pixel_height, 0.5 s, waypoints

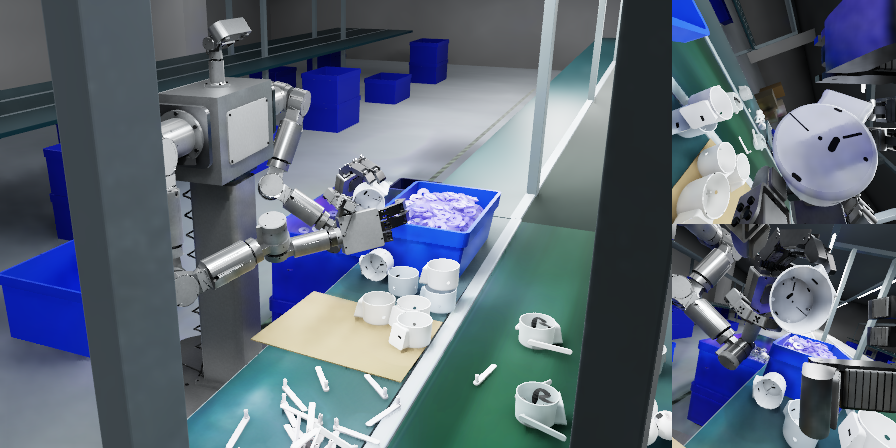R 79 601 1750, -8 -2 100, -93 -35 -8, 124, tips -60 -28 152, -102 -169 146, -78 -189 142, -6 -90 64. L 88 600 1852, 45 46 -77, 41 -87 -28, 85, tips -58 68 138, -84 175 130, -52 181 130, -11 105 33. Camera 887, 0 34 94, 100 0 0

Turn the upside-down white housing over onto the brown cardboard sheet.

R367204286503499502501t500500500i500500500m500500500 L368198287500500500448t501499500i500499500m500500500r500500500
